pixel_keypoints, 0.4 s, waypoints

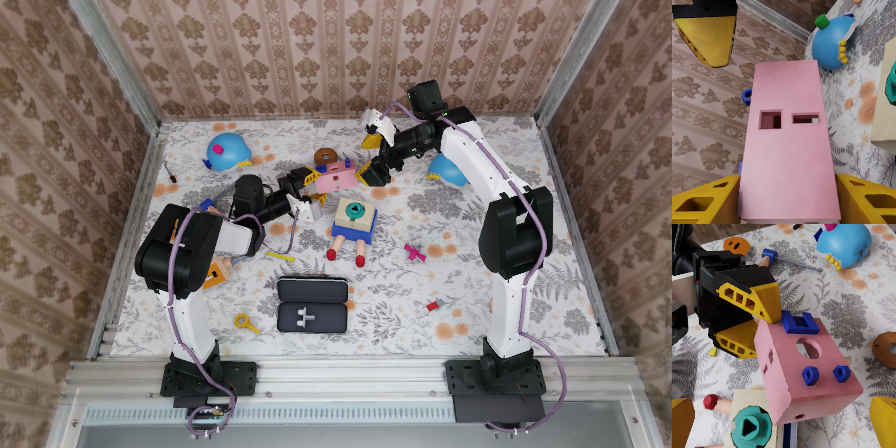R 61 -142 931, -81 22 54, 19 -78 60, 91. L -39 -93 991, 84 -42 34, 22 83 51, 44. Camera 958, -3 -49 -87

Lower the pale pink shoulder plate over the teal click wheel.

R576379500523434498531379502 L441462492491440462489430480
